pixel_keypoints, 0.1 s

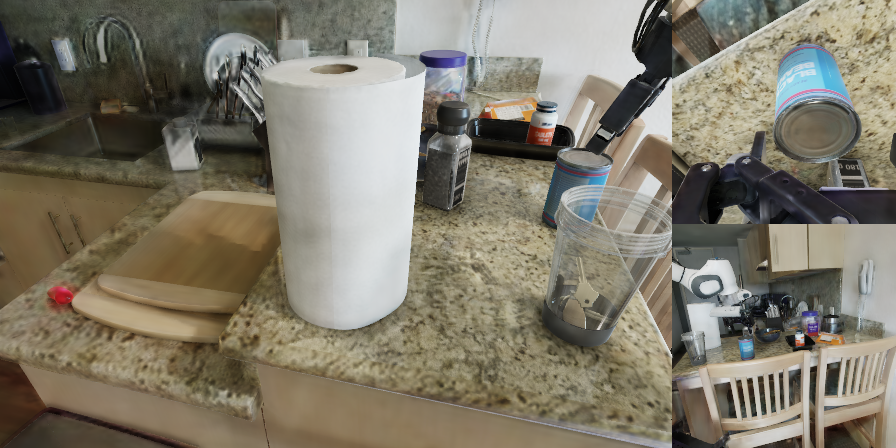R 380 -116 601, -20 69 69, -70 40 -60, 89. Camera 369, -3 -85 -53

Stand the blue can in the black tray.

R830263500777366502753398502
